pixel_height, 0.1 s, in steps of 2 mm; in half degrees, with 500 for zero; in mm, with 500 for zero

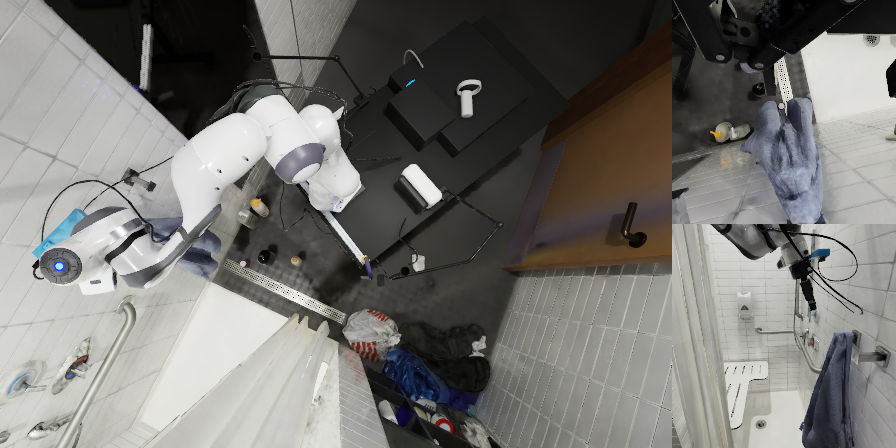R -600 903 96, -31 93 20, -62 -4 -79, 80. Camera 1770, 0 98 18, 100 0 0

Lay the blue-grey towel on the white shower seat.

R121235416509478508499
